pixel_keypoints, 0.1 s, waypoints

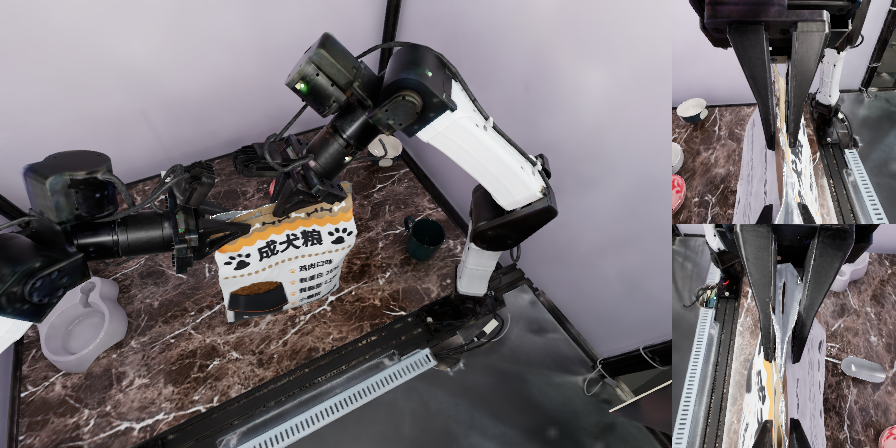R -83 -25 473, -68 62 40, -43 -77 47, 12. L -139 1 466, 87 -9 49, 37 77 -52, 15. Camera 779, 1 -55 -83

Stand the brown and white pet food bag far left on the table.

R497400525451494536446480526 L303498468403485472400469452
